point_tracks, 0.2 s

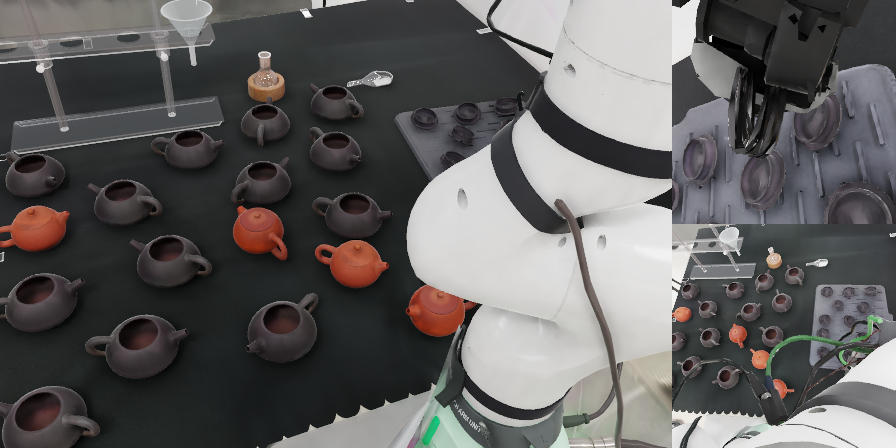R 461 -136 949, -12 14 98, 99 -8 14, 67, tips -11 -85 261, -13 10 267, -38 -48 187, -55 -49 184, -73 -50 175. Camera 724, 4 -71 -70
0: (680.0, 113.8, 0.831)
1: (602.4, 139.8, 0.943)
2: (653.0, 136.6, 0.955)
3: (-0.011, -0.085, 0.261)
4: (-0.013, 0.010, 0.267)
5: (-0.038, -0.048, 0.187)
6: (-0.055, -0.049, 0.184)
7: (-0.073, -0.050, 0.175)

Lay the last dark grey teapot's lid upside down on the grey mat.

0: (684.7, 112.3, 0.824)
1: (605.0, 142.1, 0.935)
2: (659.4, 138.4, 0.948)
3: (-0.012, -0.084, 0.261)
4: (-0.013, 0.009, 0.267)
